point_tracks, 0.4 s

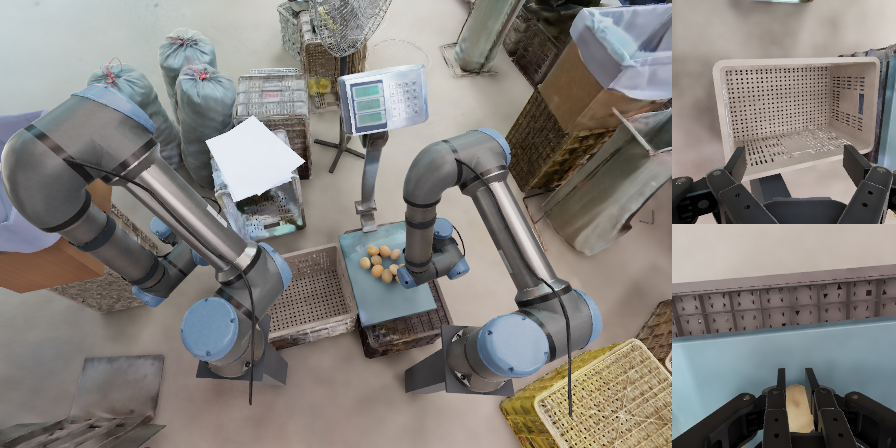R 318 160 1409, -6 48 88, 15 87 -47, 20. L -368 120 1202, 28 39 87, 93 -33 -16, 87. Camera 1708, 1 -47 -88
0: (424.3, 251.8, 1.304)
1: (414.6, 259.6, 1.418)
2: (417.1, 268.8, 1.399)
10: (206.7, 247.5, 1.097)
11: (242.1, 254.3, 1.193)
12: (214.2, 264.1, 1.210)

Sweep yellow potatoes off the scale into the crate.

0: (420.8, 254.9, 1.326)
1: (411.6, 262.3, 1.441)
2: (414.0, 271.4, 1.422)
10: (206.7, 247.5, 1.097)
11: (242.0, 254.3, 1.194)
12: (214.1, 264.1, 1.210)
